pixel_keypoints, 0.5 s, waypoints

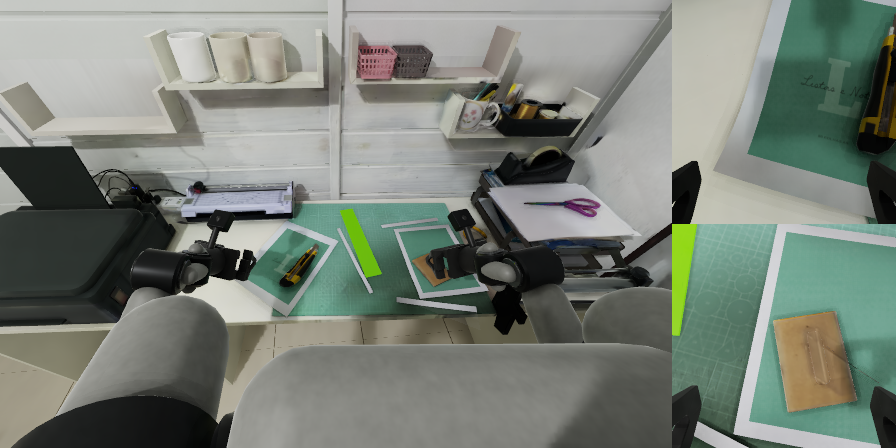R 275 82 645, -18 6 98, 96 -19 19, 89. L -247 85 634, 17 7 98, 97 17 -18, 90. Base. Camera 656, 0 -70 -71

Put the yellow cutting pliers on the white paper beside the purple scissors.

R643554500589556500627542500 L369557500420558501383545499 B524503501
